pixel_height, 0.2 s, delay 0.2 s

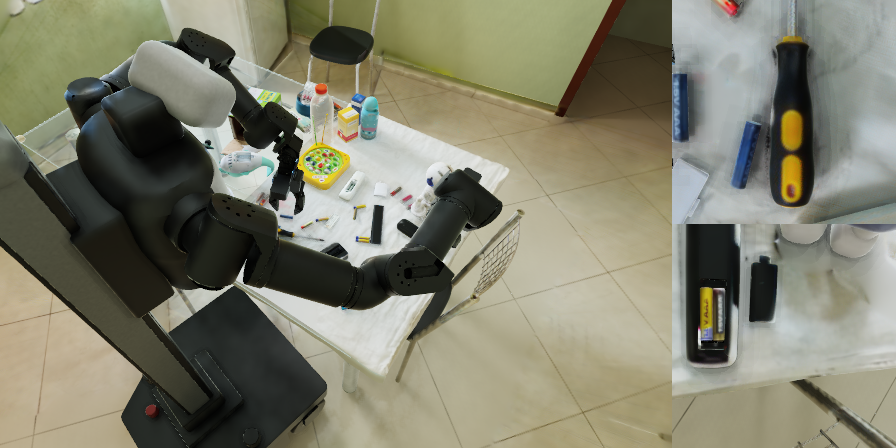R 308 984 696, 18 95 25, 77 2 -64, 46. L -152 1057 855, -13 99 -8, -98 -12 19, 51. Camera 1090, 1 80 60, 100 -1 0

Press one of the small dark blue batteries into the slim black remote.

R441239106500500500501 L286213027500500500501
